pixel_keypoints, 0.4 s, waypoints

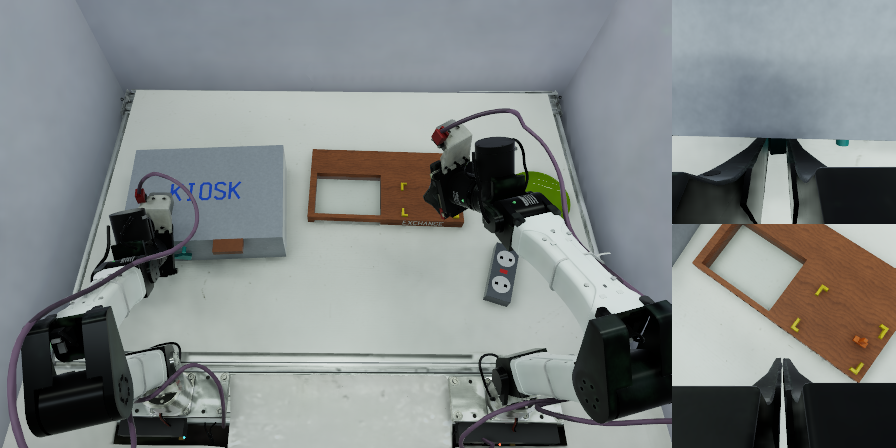R 177 -56 930, -49 -28 83, 83 -45 34, 0. L -356 72 1016, -10 -19 98, 99 0 10, 14. Camera 976, 0 -49 -87

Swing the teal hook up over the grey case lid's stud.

R638480500 L315573490337548491323548491
